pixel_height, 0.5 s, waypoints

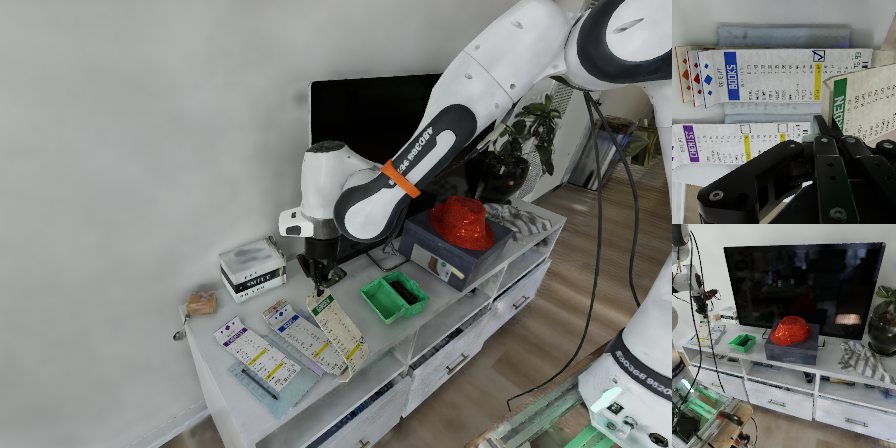R -11 533 562, -1 100 -3, 79 -1 -61, 2. Camera 731, 3 53 85, 100 -5 0

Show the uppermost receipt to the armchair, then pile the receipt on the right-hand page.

R303298139503501499498
